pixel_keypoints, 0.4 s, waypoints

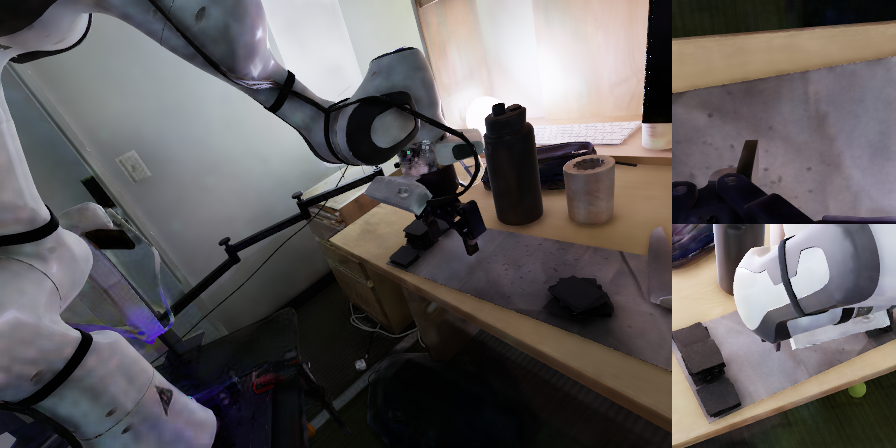R 219 40 607, 40 82 41, -41 -24 88, 87. Camera 457, -38 -82 -42

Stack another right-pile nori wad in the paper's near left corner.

R714466256762596253691546305
